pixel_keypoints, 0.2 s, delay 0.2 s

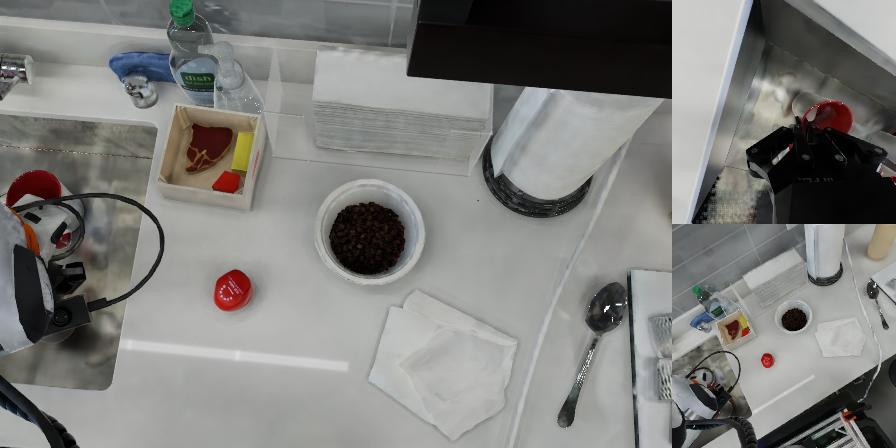R -421 110 988, -8 35 93, -94 27 -18, 7. Camera 948, 0 -29 -96

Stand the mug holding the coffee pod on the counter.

R179563385222591401206598402
